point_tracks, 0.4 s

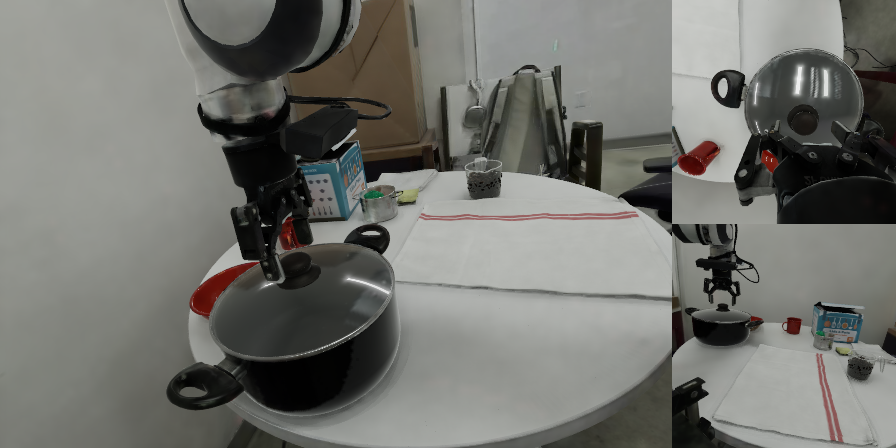R -55 49 450, 22 89 40, -31 45 -84, 88. Camera 362, -22 -89 -39
0: (265.4, 173.2, 0.403)
1: (308.9, 241.4, 0.496)
2: (274.0, 287.4, 0.405)

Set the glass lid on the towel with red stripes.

0: (265.4, 173.2, 0.403)
1: (302.9, 249.2, 0.478)
2: (282.2, 276.6, 0.423)
